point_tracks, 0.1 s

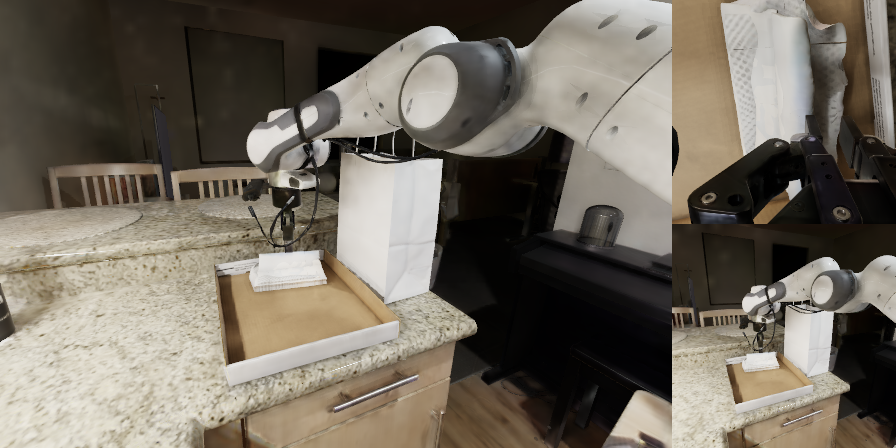R -129 61 820, -2 95 31, -16 -31 94, 21. Camera 392, 2 -96 -29
0: (287.6, 203.4, 0.783)
1: (288.9, 249.1, 0.801)
2: (288.6, 243.5, 0.839)

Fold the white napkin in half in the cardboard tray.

0: (287.3, 202.9, 0.787)
1: (288.7, 248.0, 0.813)
2: (288.4, 240.1, 0.857)
